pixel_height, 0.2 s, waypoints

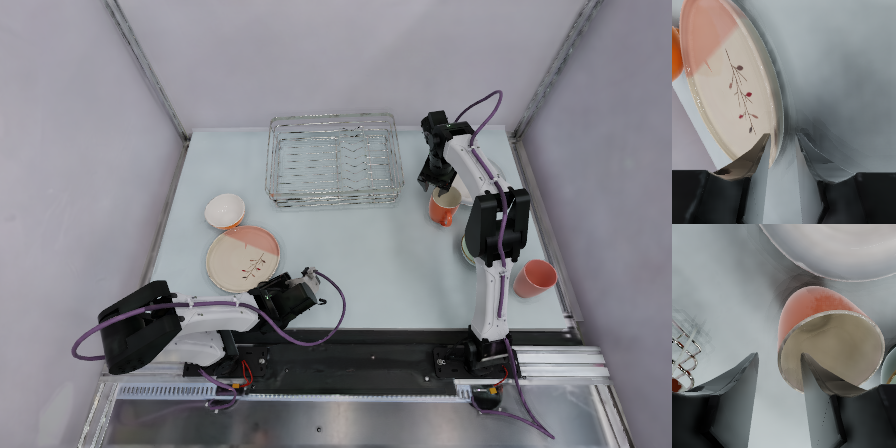R 257 847 624, 21 94 27, 86 -4 -51, 36. L -211 931 367, -15 65 75, 43 72 -54, 21. Camera 955, -2 86 52, 100 2 0

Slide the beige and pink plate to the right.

R434189106505499501499 L268286015499501497499
